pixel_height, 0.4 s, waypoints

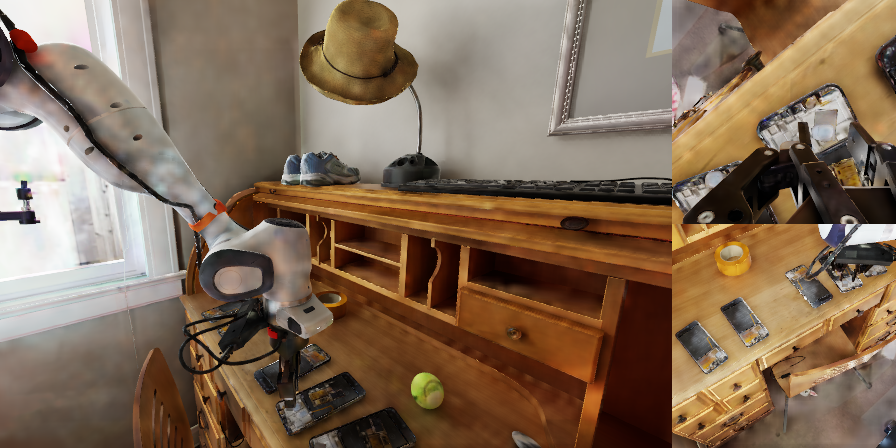R -87 426 465, 0 100 0, -2 0 100, 30. Camera 638, 0 19 98, 100 0 0

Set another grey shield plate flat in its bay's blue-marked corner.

R295400194500499500499
